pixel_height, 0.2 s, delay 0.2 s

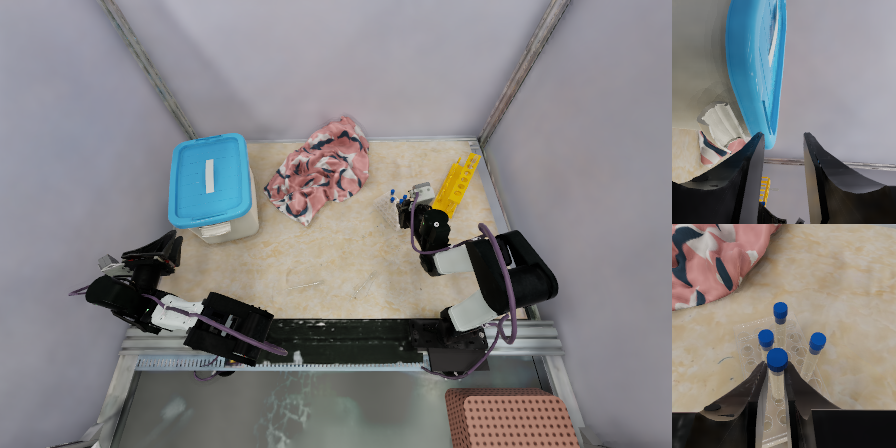R 182 755 484, -27 18 95, 96 1 27, 11. L -446 644 323, -5 7 100, 1 -100 7, 28. Camera 859, -3 87 48, 100 3 0

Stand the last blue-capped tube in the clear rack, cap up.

R400209081500500500489 L173238215500500500501
